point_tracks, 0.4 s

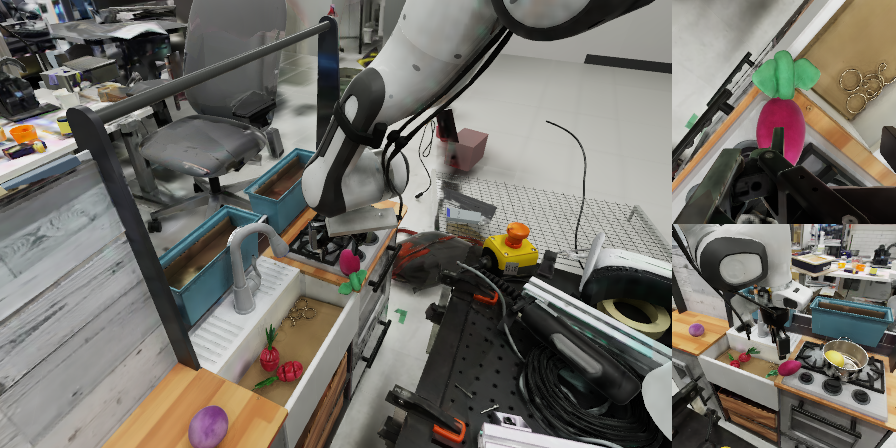R 6 70 903, -8 77 64, -96 13 -26, 73. Camera 695, 0 -80 -60
0: (343.1, 213.5, 0.827)
1: (357.8, 252.0, 0.915)
2: (318.7, 258.0, 0.890)

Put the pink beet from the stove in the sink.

0: (350.5, 205.7, 0.852)
1: (369.1, 244.2, 0.935)
2: (330.5, 249.3, 0.923)
